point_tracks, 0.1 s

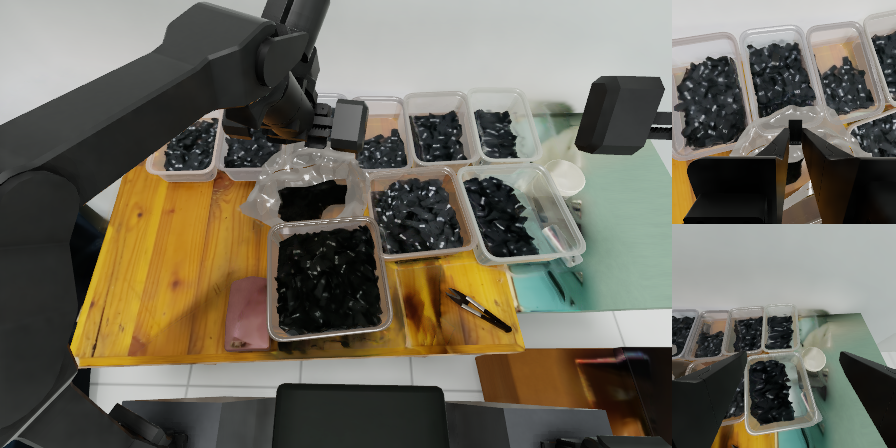R 311 -114 349, 4 -38 92, 100 4 -3, 86. L -43 -132 511, 15 2 99, 98 16 -15, 9. Camera 531, 0 -44 -90
0: (769.7, 127.0, 0.238)
1: (584.9, 111.8, 0.351)
2: (690.4, 114.8, 0.347)
10: (283.0, 107.6, 0.392)
11: (316.7, 137.3, 0.509)
12: (298.4, 135.1, 0.513)

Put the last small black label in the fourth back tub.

0: (770.2, 127.0, 0.238)
1: (585.2, 111.5, 0.351)
2: (690.8, 114.6, 0.347)
10: (319.3, 90.1, 0.413)
11: (346.6, 116.8, 0.527)
12: (334.8, 113.3, 0.531)
